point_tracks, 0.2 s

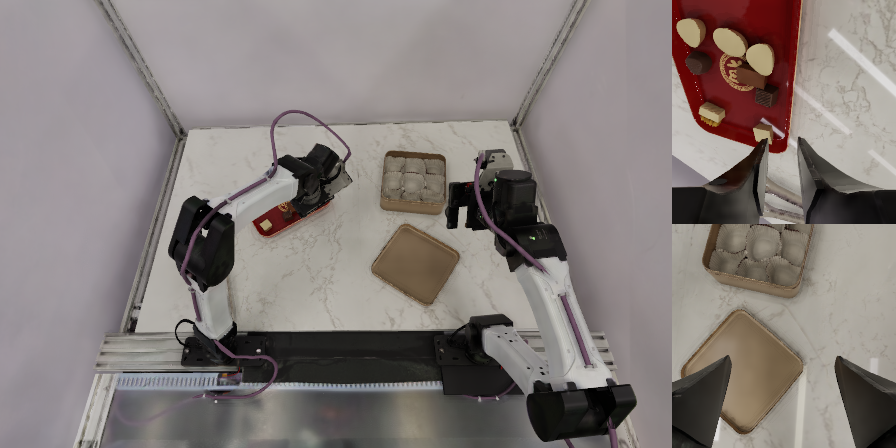R 296 -36 833, -7 -41 91, 99 -9 4, 87. L -95 -44 1000, 0 12 99, 56 83 -10, 24. Camera 945, -4 -50 -86
0: (493.0, 230.8, 0.724)
1: (444.9, 210.3, 0.831)
2: (491.9, 205.9, 0.835)
10: (295.8, 198.9, 0.881)
11: (305.0, 214.2, 0.998)
12: (296.0, 200.7, 1.002)

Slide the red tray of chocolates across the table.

0: (493.7, 227.8, 0.725)
1: (445.9, 208.5, 0.834)
2: (493.1, 203.4, 0.836)
10: (298.5, 204.5, 0.913)
11: (306.9, 220.8, 1.028)
12: (299.1, 207.5, 1.035)
